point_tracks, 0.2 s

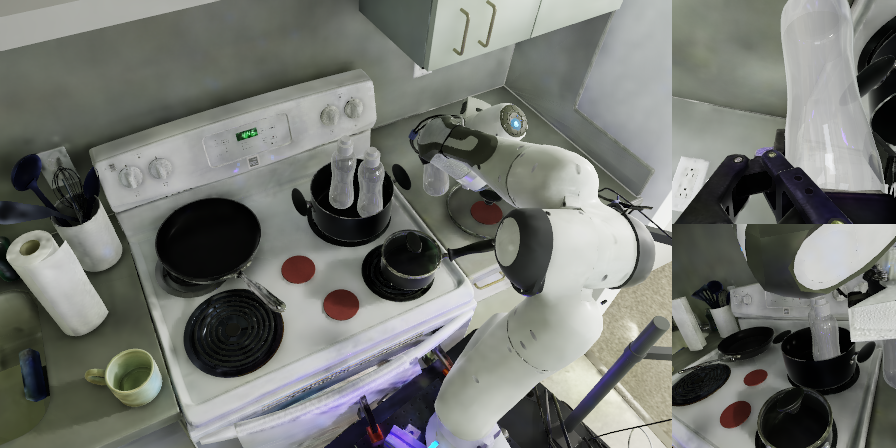R 249 -187 1392, -29 5 96, -82 50 -27, 66. Camera 1147, 0 -65 -76
0: (456.3, 142.3, 1.277)
1: (445.6, 143.5, 1.404)
2: (419.8, 158.9, 1.380)

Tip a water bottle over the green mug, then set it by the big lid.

0: (452.0, 130.9, 1.274)
1: (436.3, 134.7, 1.395)
2: (422.3, 143.7, 1.384)
